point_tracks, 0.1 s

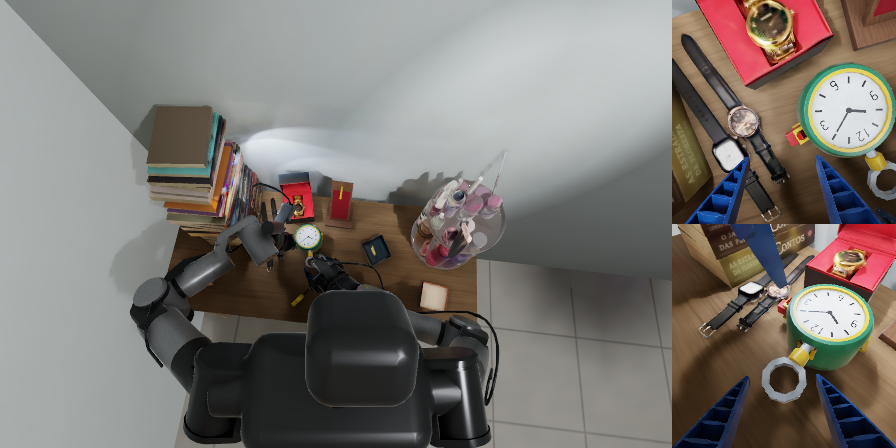R -76 135 1201, -57 -35 75, 71 -66 23, 58. L -173 49 1192, 12 0 99, 93 35 -12, 55. Camera 1239, 1 -32 -95
0: (333.6, 281.1, 1.112)
1: (305.0, 272.5, 1.192)
2: (321.9, 256.4, 1.210)
10: (273.3, 240.4, 1.073)
11: (294.3, 242.9, 1.187)
12: (273.7, 234.8, 1.196)

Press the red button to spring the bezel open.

0: (332.2, 279.4, 1.117)
1: (303.8, 270.7, 1.197)
2: (320.6, 254.8, 1.215)
10: (271.8, 241.1, 1.076)
11: (286.8, 241.1, 1.193)
12: (278.1, 237.7, 1.197)
